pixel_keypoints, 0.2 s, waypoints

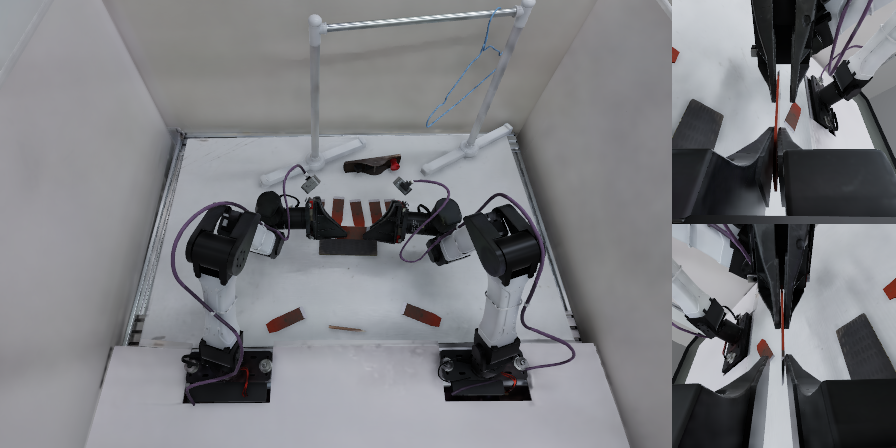R 80 22 964, -100 -8 -1, 1 -24 97, 15. L 16 18 969, 100 -2 -2, -2 22 -97, 2. Camera 978, 0 -50 -87

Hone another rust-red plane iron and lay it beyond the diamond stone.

R578520501532517497531509504 L460511497506510500506508492
